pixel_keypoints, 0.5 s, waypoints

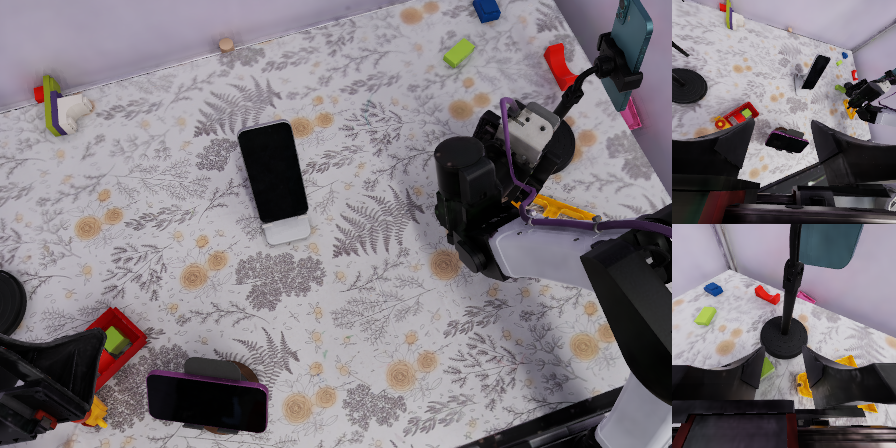R 273 -110 786, 66 -63 40, 75 60 -29, 62. L -263 113 498, 9 -68 72, 89 -26 -36, 89. Camera 772, 0 -34 -94

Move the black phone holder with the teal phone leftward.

R644447486675346473718397478
